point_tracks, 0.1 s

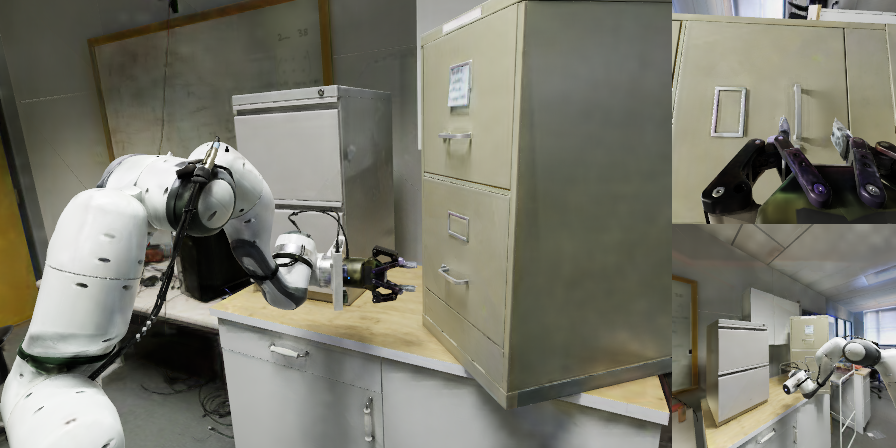R 179 125 962, 96 4 -26, 2 98 22, 47. Camera 569, -6 -97 -23
0: (362.2, 273.8, 0.994)
1: (412.7, 263.6, 0.955)
2: (412.1, 290.8, 0.970)

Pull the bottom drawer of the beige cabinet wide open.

0: (362.6, 271.0, 0.997)
1: (412.4, 259.2, 0.957)
2: (412.8, 286.5, 0.973)
